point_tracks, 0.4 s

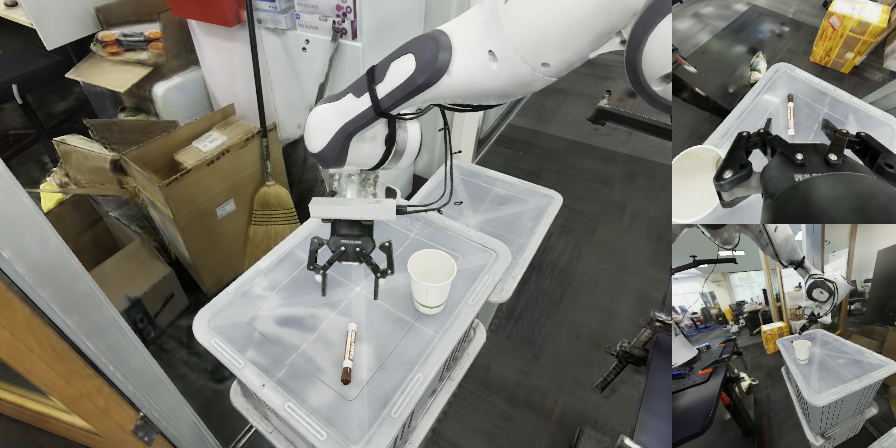R 24 130 730, -3 100 7, -99 -4 15, 89. Camera 711, -7 -72 -69
0: (352.1, 230.1, 0.721)
1: (380.7, 299.9, 0.722)
2: (319.6, 295.8, 0.738)

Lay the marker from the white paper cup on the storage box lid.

0: (351.9, 229.0, 0.719)
1: (381.1, 298.4, 0.722)
2: (320.1, 294.7, 0.738)
